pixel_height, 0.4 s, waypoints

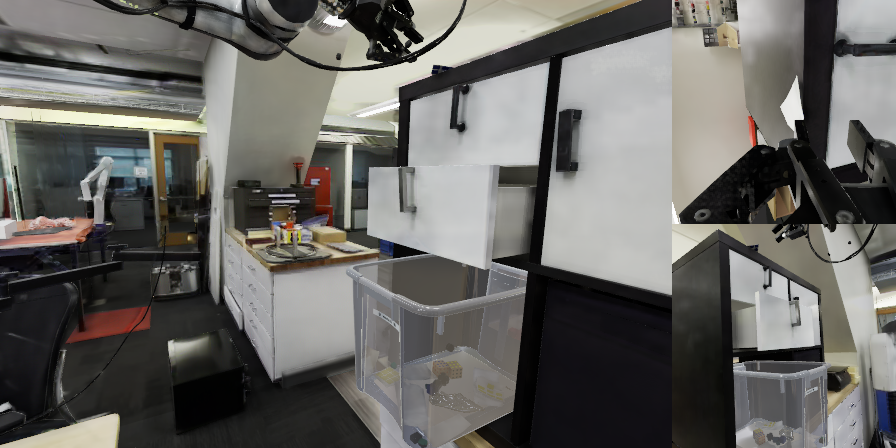R 148 -252 679, 80 33 50, -30 94 -14, 36. Camera 542, 0 15 99, 100 -2 0

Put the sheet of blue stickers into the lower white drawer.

R421054794495494499501
